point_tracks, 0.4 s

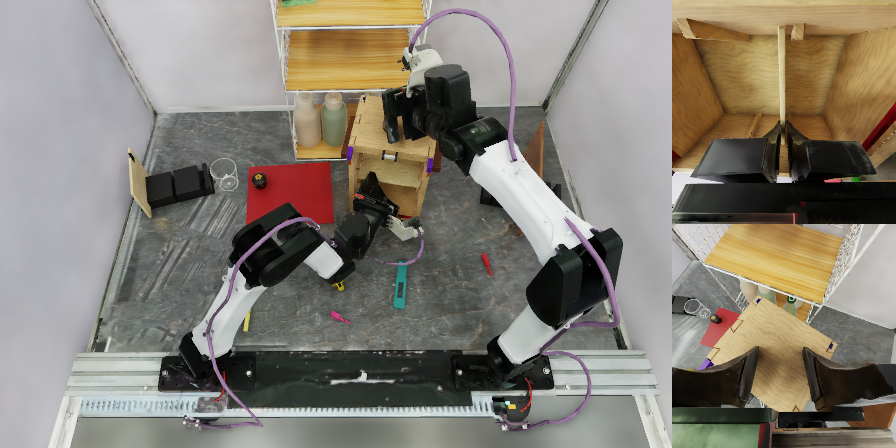R 133 -215 888, -33 -49 81, 92 -35 17, 69. L 90 -105 1038, 46 -80 39, 5 46 88, 6. Camera 955, -3 -50 -87
0: (432.7, 136.7, 0.791)
1: (382.2, 124.1, 0.881)
2: (422.2, 110.3, 0.896)
10: (351.9, 220.1, 0.992)
11: (374.4, 182.4, 1.050)
12: (374.7, 176.3, 1.027)

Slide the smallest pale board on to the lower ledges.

0: (432.3, 139.3, 0.797)
1: (382.0, 129.5, 0.889)
2: (421.9, 115.4, 0.904)
10: (351.6, 221.7, 0.996)
11: (374.0, 183.9, 1.054)
12: (374.3, 179.2, 1.036)
